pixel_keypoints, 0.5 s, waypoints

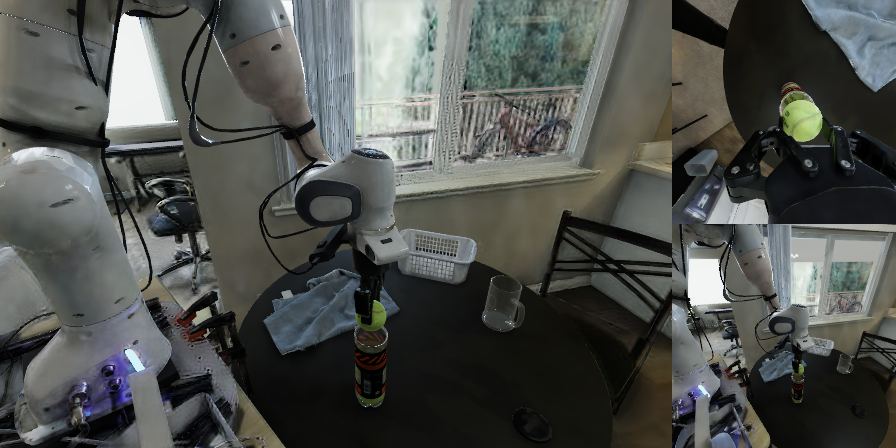R 75 186 716, 4 89 45, 38 -43 82, 59. Camera 776, -4 -89 -45

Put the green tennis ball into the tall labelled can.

R535579521532654544537637497
